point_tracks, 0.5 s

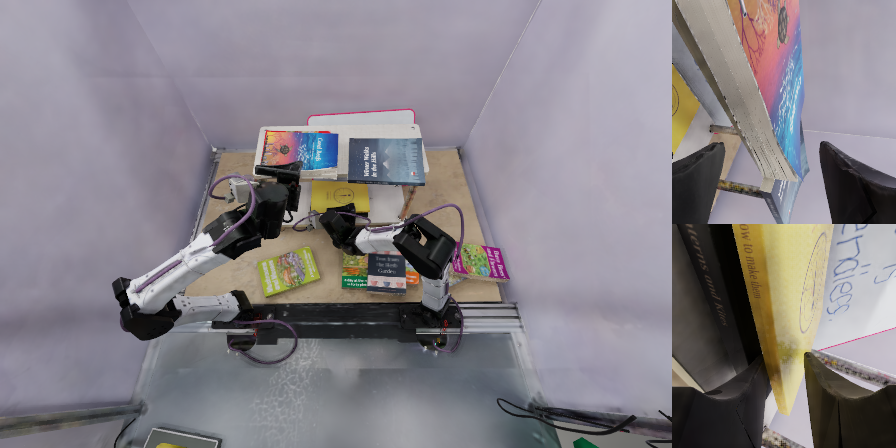R 51 -56 1008, -1 -58 82, 0 -82 -58, 26. L -104 -122 708, 3 -73 69, 14 -68 -72, 73. Camera 952, -1 -49 -87
0: (351.7, 228.0, 0.910)
1: (349.8, 214.0, 1.021)
2: (350.1, 203.2, 0.994)
10: (289.0, 208.6, 0.625)
11: (296.4, 161.3, 0.674)
12: (295.1, 190.4, 0.741)

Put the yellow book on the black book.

0: (353.1, 243.4, 0.888)
1: (351.7, 227.7, 1.000)
2: (351.9, 216.9, 0.973)
10: (291.5, 192.0, 0.654)
11: (297.6, 147.1, 0.700)
12: (296.7, 176.5, 0.769)
